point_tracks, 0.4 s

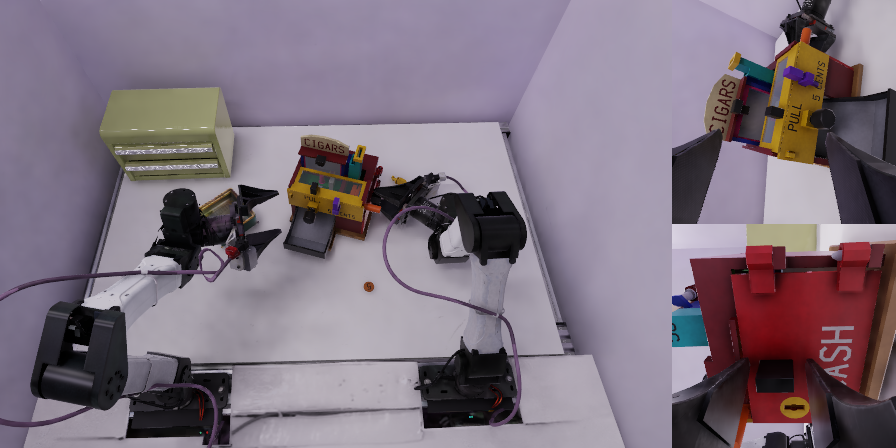R 109 -71 1055, -77 -55 32, -1 52 86, 47. L -128 -21 877, 97 -14 21, 2 88 48, 86. Camera 958, 1 -51 -86
0: (418.4, 221.9, 1.016)
1: (380.4, 188.0, 1.026)
2: (377.6, 203.2, 1.083)
10: (216.3, 222.2, 0.852)
11: (277.2, 236.1, 0.903)
12: (272.6, 191.1, 0.852)

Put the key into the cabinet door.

0: (427.9, 228.8, 1.008)
1: (389.1, 194.9, 1.017)
2: (386.1, 209.4, 1.074)
10: (216.3, 222.2, 0.852)
11: (277.2, 236.2, 0.903)
12: (272.5, 191.1, 0.852)
